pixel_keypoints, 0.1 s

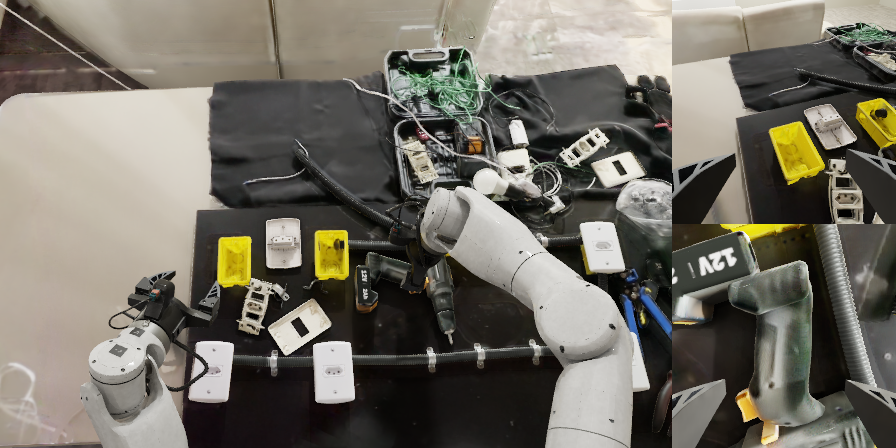R 161 89 1269, -22 40 89, 26 -86 45, 85. L -263 106 1109, 22 -48 85, 96 24 -12, 90. Camera 1244, 1 -44 -90

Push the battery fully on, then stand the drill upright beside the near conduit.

R592537516568599516578537513
